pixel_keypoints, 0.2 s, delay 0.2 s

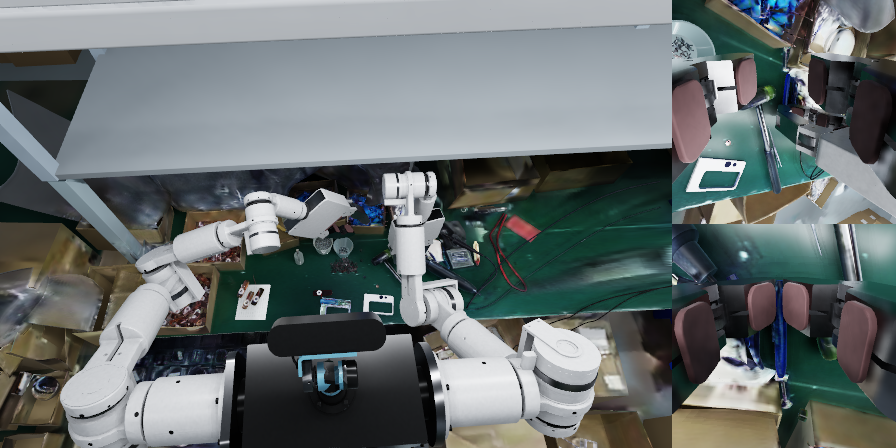R 244 129 1392, 1 52 86, -97 21 -12, 15. L 69 2 1274, 55 13 82, 72 -58 -39, 53. Camera 1277, -2 -52 -86

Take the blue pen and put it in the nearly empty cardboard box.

R576532482575552485565555485 L501493500529492502514510499
